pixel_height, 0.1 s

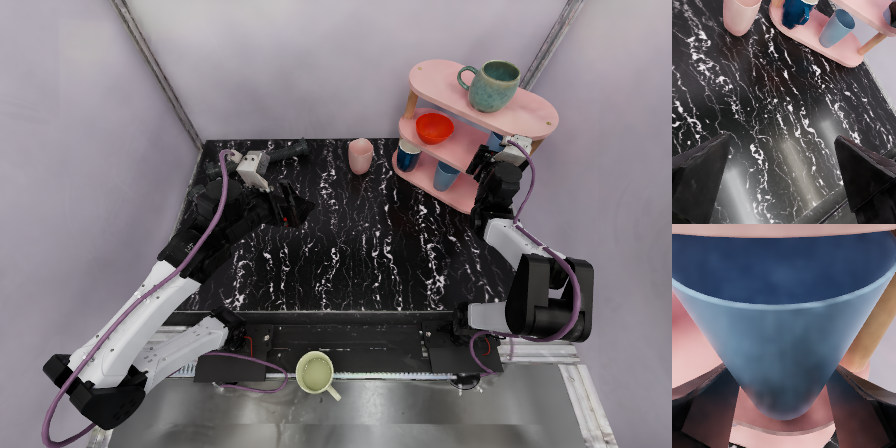R 427 610 560, 41 1 91, 91 0 -41, 69. L -101 544 380, 56 29 78, 81 -41 -43, 87. Camera 855, -1 86 51, 100 2 0

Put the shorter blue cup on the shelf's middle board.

R493160239500499499479 L295201312
